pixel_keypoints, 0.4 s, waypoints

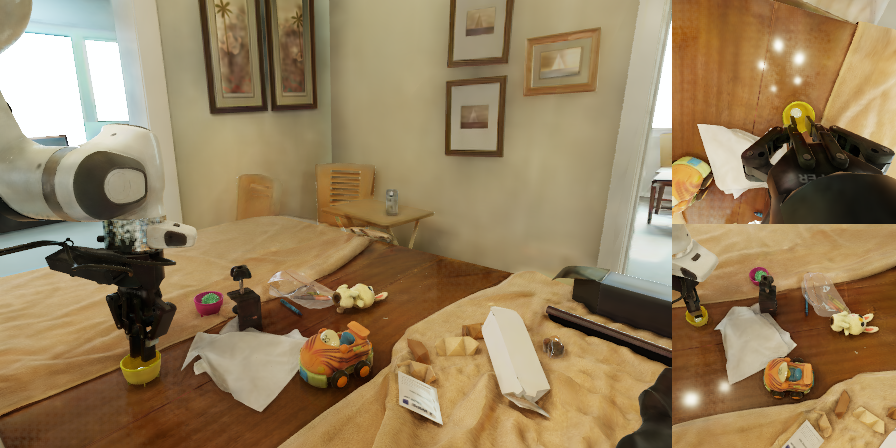R -308 202 671, -2 99 16, -88 -10 47, 23. Camera 417, -1 -96 -27

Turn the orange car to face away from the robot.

R328541477340656480325648481
